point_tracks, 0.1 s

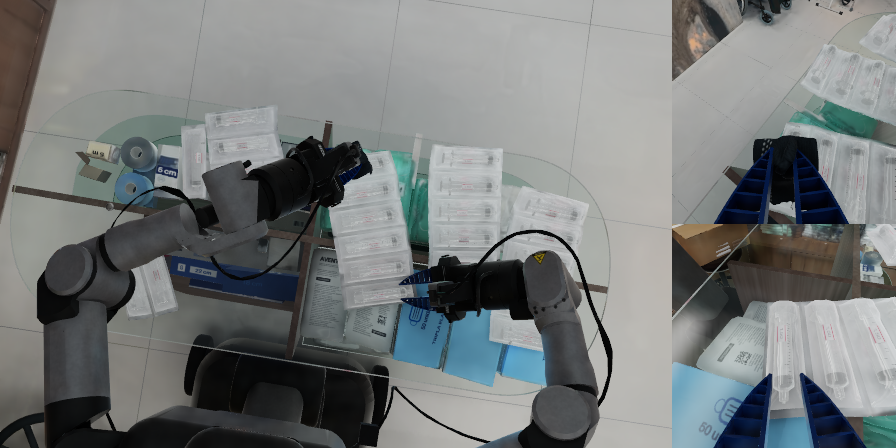R 142 133 1237, -82 12 57, -13 -99 3, 26. L 30 -115 1138, 67 -31 67, 45 89 -3, 17. Camera 1259, 1 -4 -100
0: (464.0, 287.2, 1.169)
1: (409.0, 302.6, 1.236)
2: (406.1, 279.5, 1.237)
10: (306.6, 178.2, 1.057)
11: (357.4, 169.7, 1.137)
12: (348.1, 151.7, 1.139)

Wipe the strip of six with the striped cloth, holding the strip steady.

0: (464.0, 287.1, 1.169)
1: (408.2, 296.1, 1.236)
2: (406.9, 286.1, 1.237)
10: (306.5, 178.1, 1.057)
11: (356.4, 168.0, 1.138)
12: (348.9, 153.4, 1.139)
